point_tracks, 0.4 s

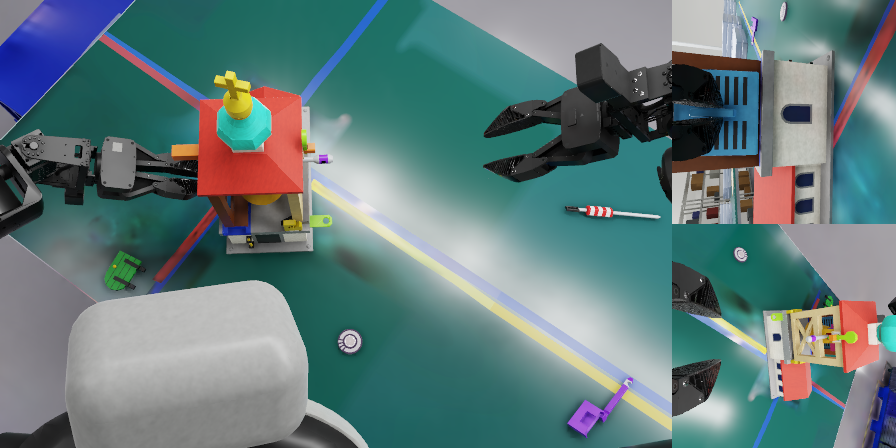R 211 -101 889, -71 15 69, 8 -95 29, 42. L -203 -70 1030, 91 9 41, -4 -96 29, 8. Camera 1114, 0 -29 -96
0: (575.6, 127.6, 0.807)
1: (490.7, 171.3, 0.880)
2: (491.1, 129.2, 0.898)
10: (129.0, 170.5, 0.980)
11: (208.0, 171.7, 1.034)
12: (207.6, 188.3, 1.026)

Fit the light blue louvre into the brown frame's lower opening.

0: (575.6, 127.7, 0.807)
1: (490.7, 171.2, 0.880)
2: (491.1, 129.3, 0.898)
10: (128.9, 169.9, 0.978)
11: (208.3, 173.1, 1.029)
12: (208.1, 185.0, 1.023)
